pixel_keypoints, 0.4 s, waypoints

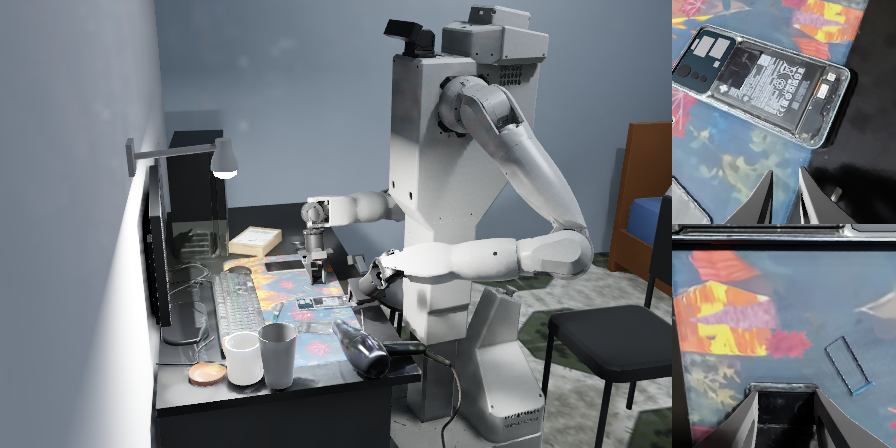R -57 171 2033, 8 99 12, -99 9 -14, 35. L 45 219 1855, -47 52 72, 82 -5 57, 16. Camera 879, 0 -94 -34

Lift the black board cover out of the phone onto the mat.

R479527501488582500474584501 L536586473534621475518617483
